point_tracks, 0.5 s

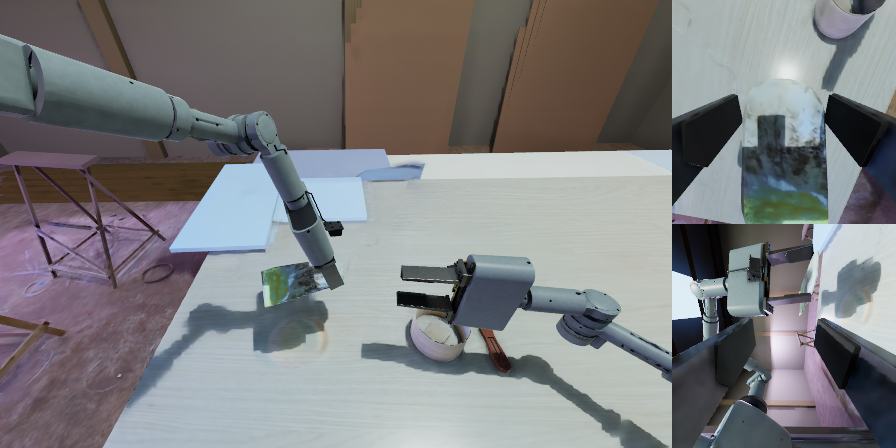R 124 110 477, -99 -7 11, 1 79 61, 60. L -14 91 574, 30 73 62, 28 55 -79, 83. Base. Camera 578, -2 -80 -60
0: (478.3, 293.4, 0.464)
1: (409.9, 271.1, 0.453)
2: (403.4, 300.9, 0.501)
10: (309.1, 225.9, 0.500)
11: (336.3, 284.8, 0.533)
12: (323.3, 251.8, 0.614)
base: (0.000, 0.000, 0.000)

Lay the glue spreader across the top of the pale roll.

0: (478.2, 293.4, 0.464)
1: (409.9, 271.1, 0.453)
2: (403.3, 301.0, 0.501)
10: (361.3, 224.0, 0.416)
11: (377.9, 291.0, 0.457)
12: (377.7, 264.2, 0.507)
